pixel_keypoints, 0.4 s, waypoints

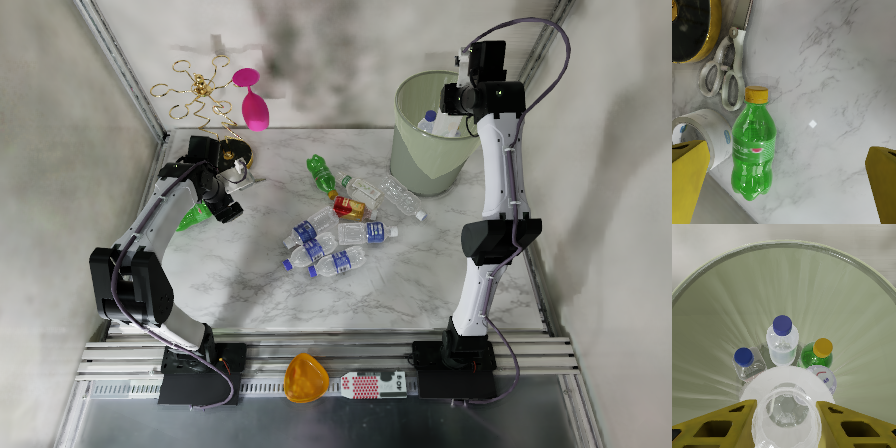R 284 -295 873, 2 -31 95, 100 0 -2, 27. L -294 -70 963, -2 8 100, 57 82 -6, 84. Camera 965, 1 -50 -87

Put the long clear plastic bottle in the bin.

R624329604601340595616339596 L368444538387492525366441533
